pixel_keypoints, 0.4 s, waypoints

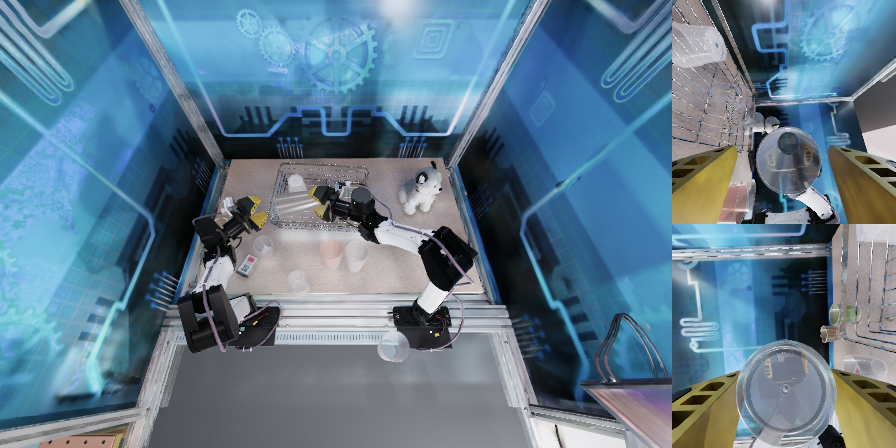R -80 -80 851, -93 -29 23, 4 53 84, 66. L -252 -55 849, 70 -63 35, 1 -47 -88, 80. Camera 953, 0 -51 -86

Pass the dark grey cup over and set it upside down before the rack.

R505483485471477533477483494 L387515504414470497423497508
